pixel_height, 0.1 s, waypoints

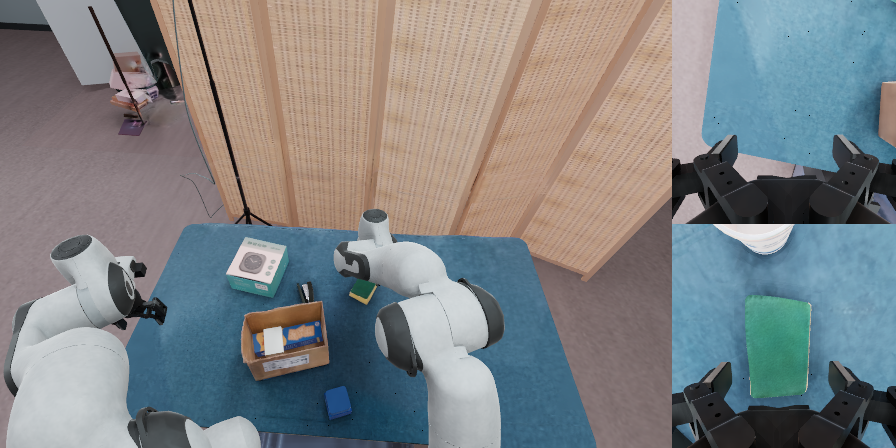R 124 1054 657, 1 100 -1, 87 -1 -49, 85. L -487 852 389, 0 100 0, 99 0 15, 85. Camera 1129, 1 76 65, 100 -1 0

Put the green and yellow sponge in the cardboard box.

R365282038501499500499 L143323277499500500500
